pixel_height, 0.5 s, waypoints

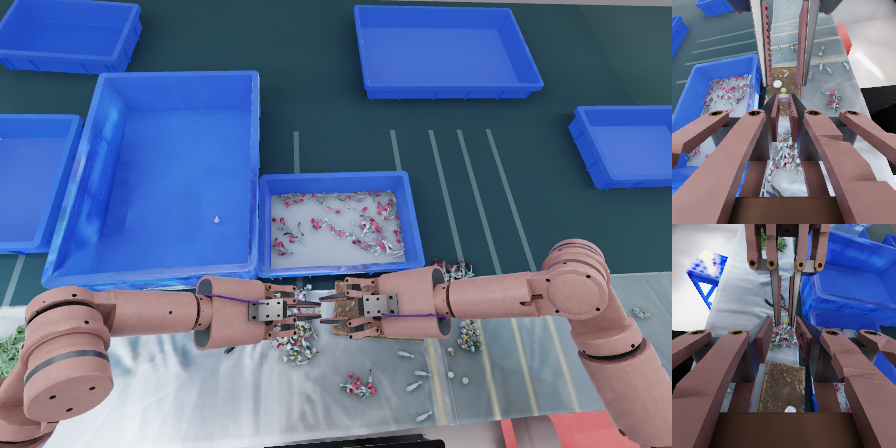R 26 557 116, -71 70 8, -7 -18 98, 26. L -5 575 118, 70 70 16, 6 17 -98, 10. Camera 755, 6 90 43, 100 -6 0

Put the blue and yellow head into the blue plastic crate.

R397329169491514475501 L261282181492452499490
